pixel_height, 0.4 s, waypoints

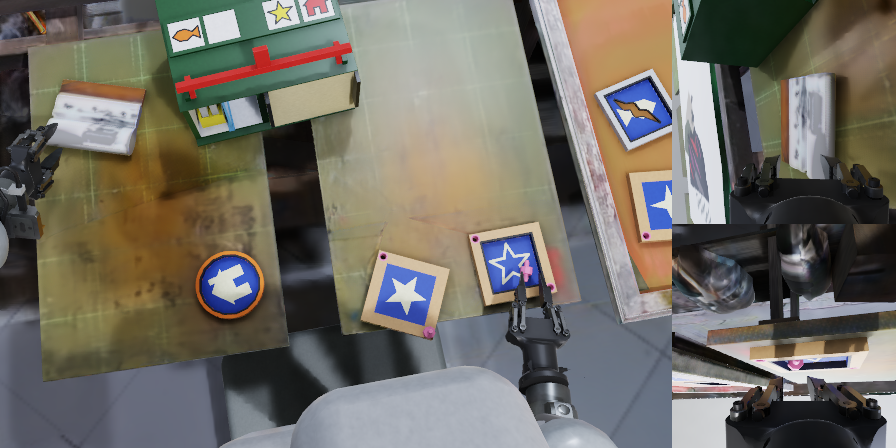R 314 1116 185, 7 39 92, -100 -1 8, 29. L -454 1070 405, 11 64 76, -9 77 -64, 47. Camera 1153, 0 97 24, 100 0 0

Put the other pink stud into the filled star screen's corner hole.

R529276021500499500501 L072142060500500500501
